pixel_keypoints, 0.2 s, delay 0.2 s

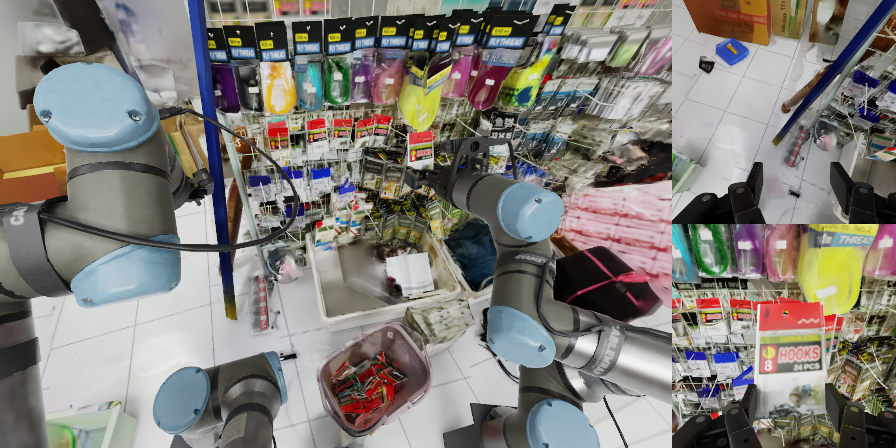R 205 -130 657, -22 -40 89, 97 -15 17, 64. L -290 -29 508, -32 19 93, 80 -47 37, 64. Camera 1274, 2 -66 -75

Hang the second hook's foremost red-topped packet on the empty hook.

R629442489584425497613420491 L326446500367461502318494498
